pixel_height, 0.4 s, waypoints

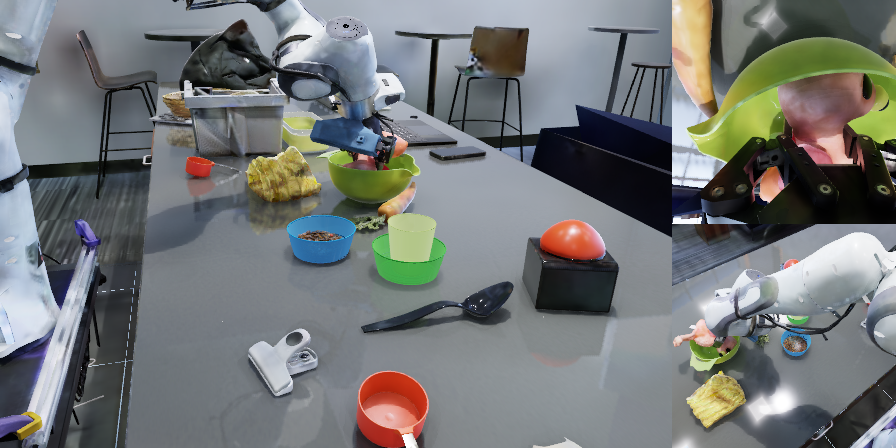R 73 357 1214, 17 85 50, -87 -11 47, 46. Camera 435, 0 38 93, 100 -1 0

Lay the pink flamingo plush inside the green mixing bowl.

R371164079501500500463
